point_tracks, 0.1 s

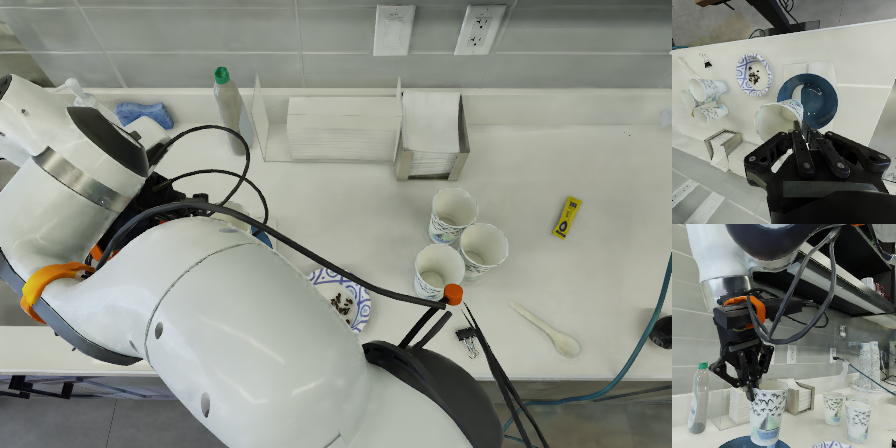R -222 7 728, 36 38 85, -93 16 32, 7. Camera 852, -1 -45 -89
0: (149.6, 196.9, 0.626)
1: (208.8, 227.0, 0.724)
2: (195.0, 229.5, 0.733)

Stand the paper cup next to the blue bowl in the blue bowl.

0: (136.7, 196.9, 0.640)
1: (195.4, 229.7, 0.736)
2: (181.9, 232.1, 0.744)
